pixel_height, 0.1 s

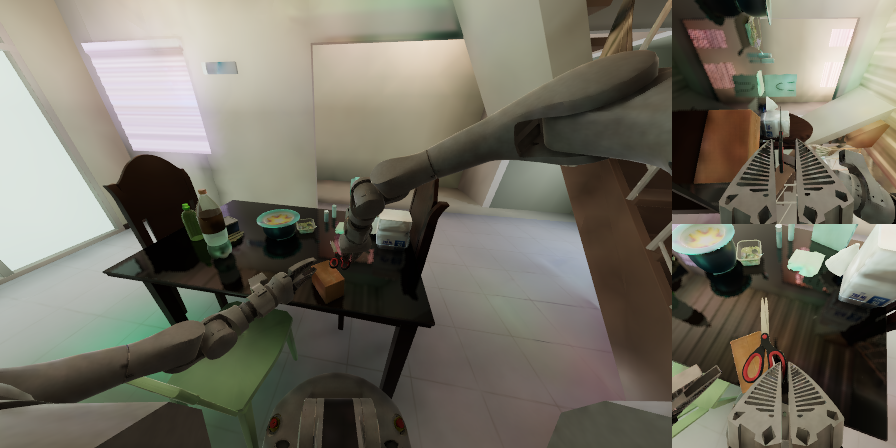R 57 464 566, -6 91 40, 99 0 14, 9. L -81 470 538, 63 1 78, 1 -100 0, 36. Base. Camera 631, 1 48 88, 100 -2 0

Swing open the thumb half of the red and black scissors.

R346258171501498500491 L313265162500498499499 B500500500
